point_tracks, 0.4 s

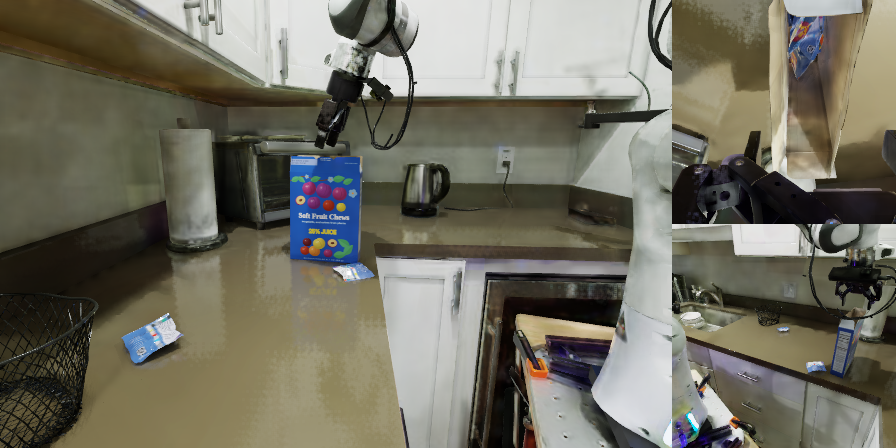R -27 -180 849, -33 89 31, -26 23 -94, 89. Camera 289, 1 -97 -23
0: (341.4, 96.3, 0.812)
1: (330.6, 146.8, 0.900)
2: (317.3, 148.4, 0.798)

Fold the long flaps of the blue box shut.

0: (338.9, 103.0, 0.823)
1: (327.3, 152.4, 0.909)
2: (315.3, 154.1, 0.806)
